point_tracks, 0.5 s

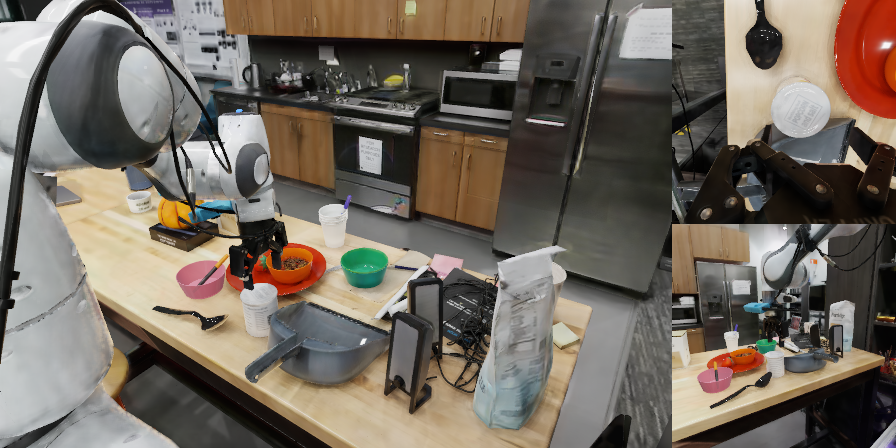R -151 114 915, 4 90 43, 51 -39 77, 88. Camera 623, -3 -90 -44
0: (256.9, 226.8, 0.864)
1: (246.4, 291.8, 0.873)
2: (279.4, 266.7, 0.957)

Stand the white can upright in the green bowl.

0: (262.1, 239.0, 0.857)
1: (251.2, 304.1, 0.868)
2: (284.0, 277.5, 0.951)
